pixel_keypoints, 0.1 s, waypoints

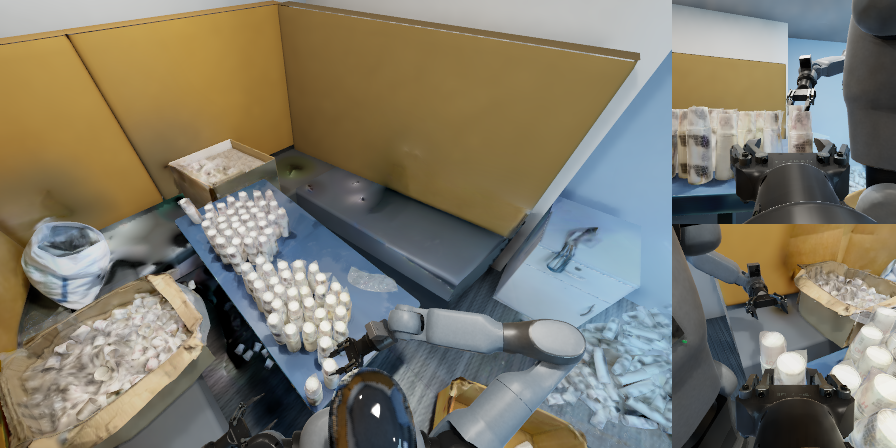R -20 461 903, -75 59 28, -31 -70 64, 44. L -205 564 862, 78 -51 35, 62 58 -54, 82. Camera 1143, 0 -68 -73

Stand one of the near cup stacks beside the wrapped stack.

R521689503496725511491705496 L399818501441794502427752497
